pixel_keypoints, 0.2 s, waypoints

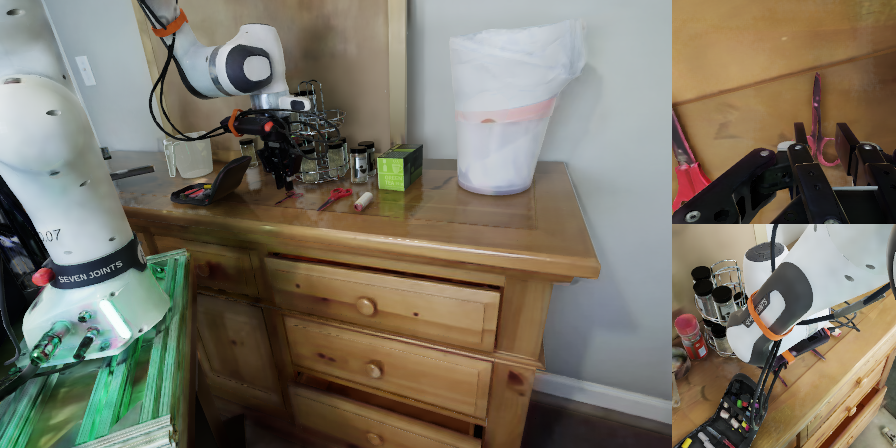R -127 -97 893, 10 89 44, -78 -20 59, 26. Camera 335, -10 -89 -44

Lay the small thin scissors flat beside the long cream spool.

R441367495456441498445439493
